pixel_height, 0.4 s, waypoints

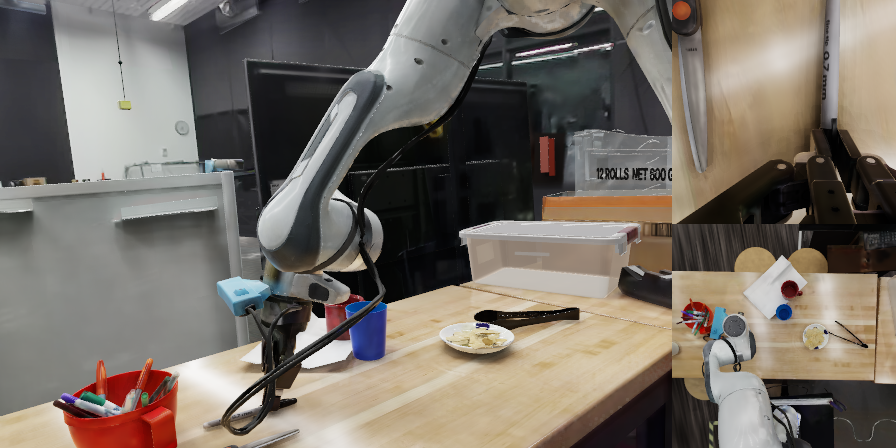R -122 332 644, -24 97 -10, -39 0 92, 11. Camera 350, -1 11 99, 100 7 0

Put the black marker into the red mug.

R283323122512485487489
